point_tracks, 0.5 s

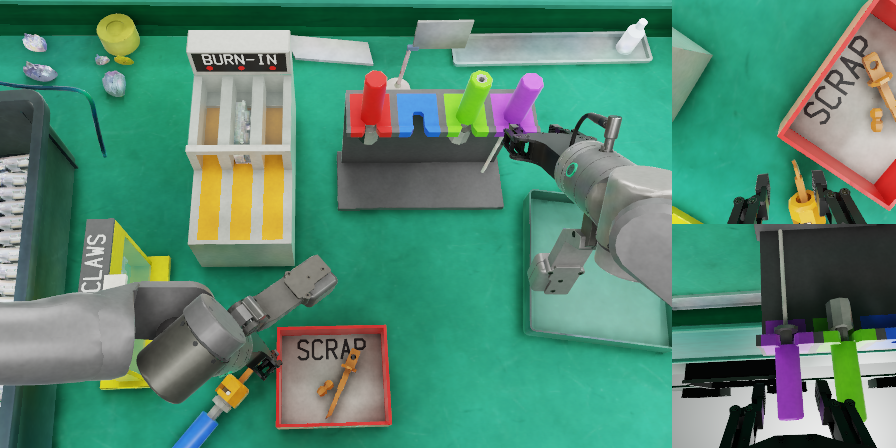R 233 -106 677, -2 -41 91, -100 0 -2, 41. L -97 154 746, 12 19 97, 64 74 -22, 36. Camera 838, 2 -38 -93
0: (575.6, 166.9, 0.568)
1: (560.7, 134.0, 0.678)
2: (509.0, 133.6, 0.676)
10: (233.4, 344.7, 0.629)
11: (274.2, 360.3, 0.740)
12: (248.0, 326.6, 0.752)

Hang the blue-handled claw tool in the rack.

0: (575.9, 166.6, 0.567)
1: (561.2, 133.8, 0.677)
2: (508.8, 133.5, 0.676)
10: (195.5, 389.6, 0.618)
11: (229.0, 415.4, 0.723)
12: (197.9, 384.9, 0.735)
